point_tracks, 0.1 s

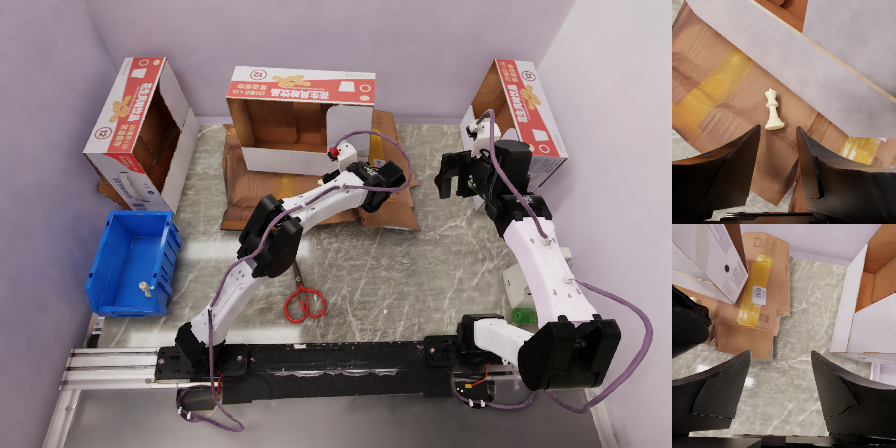R 272 -114 894, -25 -49 84, 97 -20 16, 83. L -3 -92 1032, -52 -36 77, 82 -48 32, 49. Camera 943, 4 -50 -86
0: (484.4, 196.9, 0.794)
1: (434.0, 178.5, 0.886)
2: (475.3, 170.2, 0.903)
10: (360.6, 203.8, 0.939)
11: (345.5, 183.1, 1.043)
12: (324.0, 195.1, 1.021)

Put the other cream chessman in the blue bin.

0: (484.3, 196.9, 0.794)
1: (433.9, 178.5, 0.886)
2: (475.2, 170.1, 0.903)
10: (357.7, 204.1, 0.949)
11: (342.7, 184.3, 1.053)
12: (321.3, 195.9, 1.030)
